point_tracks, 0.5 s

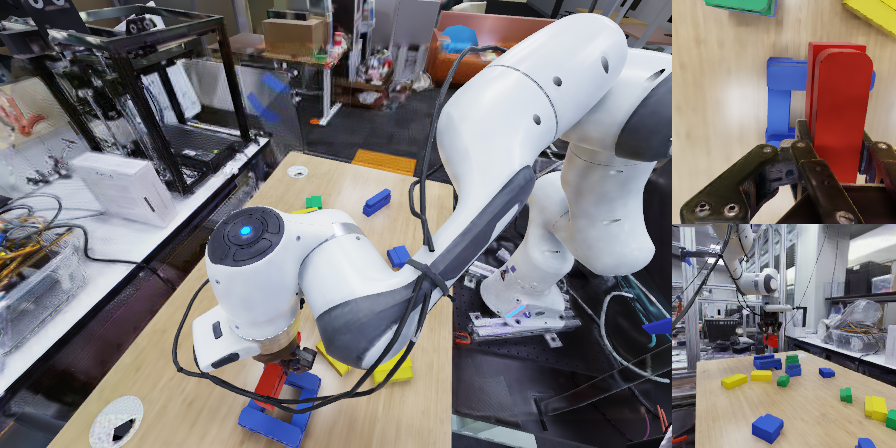R -103 251 482, -5 71 71, 95 25 -17, 32. Camera 696, 4 -69 -72
0: (271.0, 336.4, 0.397)
1: (265.6, 359.0, 0.486)
2: (292.2, 368.9, 0.477)

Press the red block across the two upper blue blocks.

0: (258.7, 367.2, 0.411)
1: (264.2, 385.3, 0.499)
2: (274.0, 389.3, 0.496)
